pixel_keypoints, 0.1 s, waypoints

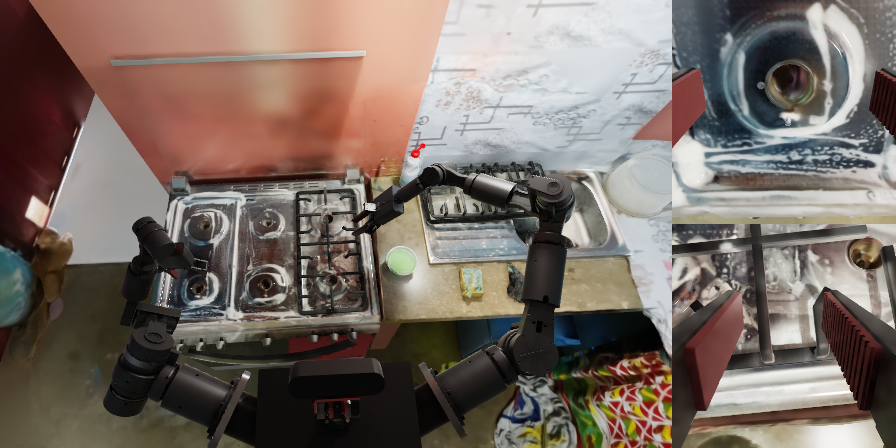R 70 10 1325, -56 40 72, 3 -86 50, 45. L -488 175 1280, -1 47 88, 100 -3 3, 86. Camera 1366, 0 -47 -88

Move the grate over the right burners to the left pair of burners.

R558472517533503517537478521 L344557500372576500341578500
